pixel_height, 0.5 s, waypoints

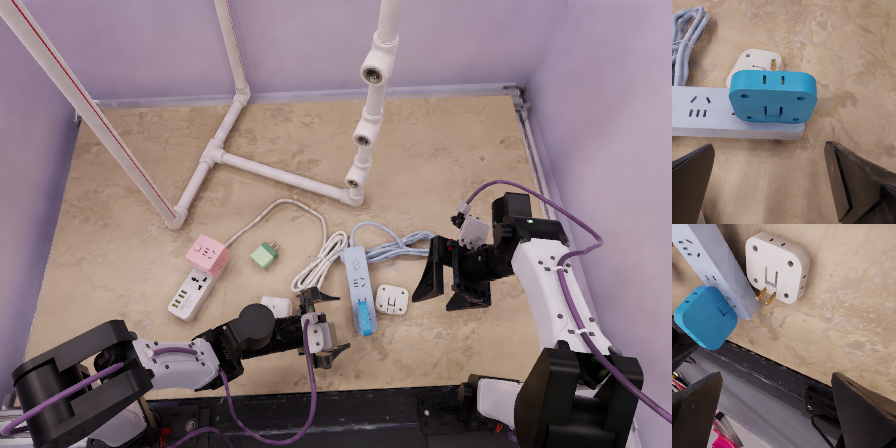R 183 801 211, -55 83 3, 83 55 -6, 81. L 9 840 174, 94 26 24, 19 20 -96, 84. Camera 909, 0 91 41, 100 0 0

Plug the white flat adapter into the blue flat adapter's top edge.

R426296100471547494499 L344321091506505491501
